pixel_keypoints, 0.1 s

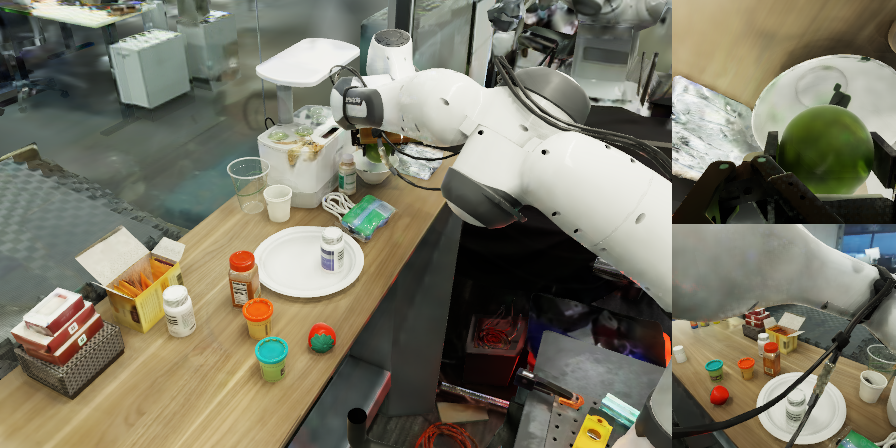R 101 -173 1348, -1 53 85, -100 3 -3, 61. Camera 702, 0 -82 -57

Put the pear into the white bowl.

R543354516547402515531403516
